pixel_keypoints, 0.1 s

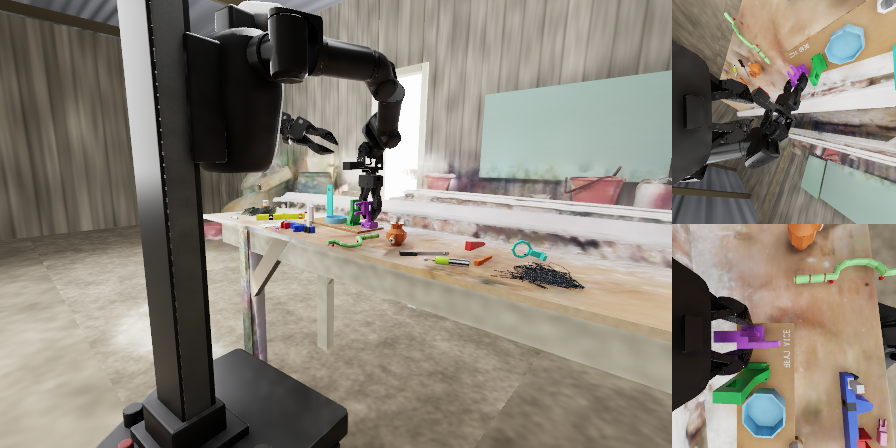R 128 -26 1303, -2 99 17, -65 -14 75, 42. L -9 -276 1223, 90 43 -1, 42 -89 19, 28. Camera 258, 0 -98 -18

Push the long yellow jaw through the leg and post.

R534443500540492497526489503 L467369513499381517493401516
